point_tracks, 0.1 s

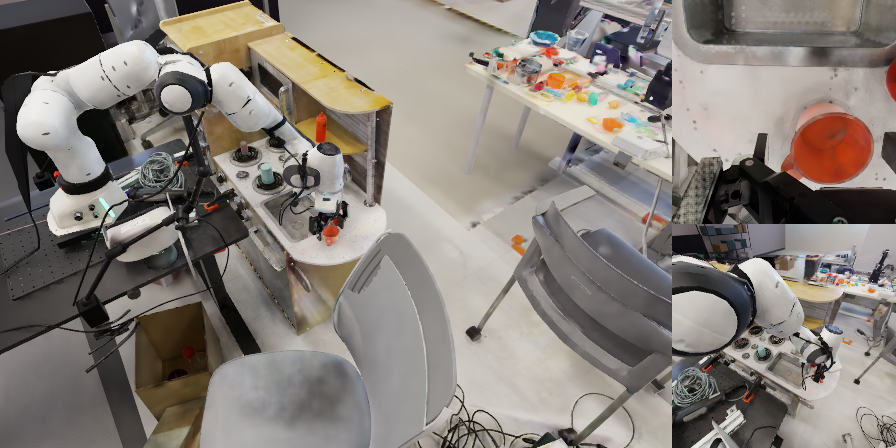R -21 32 1481, -1 71 71, 80 -42 42, 87. Camera 1118, 0 -69 -72
0: (329.6, 207.2, 1.396)
1: (316.5, 240.3, 1.459)
2: (342.4, 226.7, 1.504)

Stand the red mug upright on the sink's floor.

0: (330.4, 209.4, 1.404)
1: (318.1, 242.6, 1.466)
2: (343.8, 228.6, 1.510)
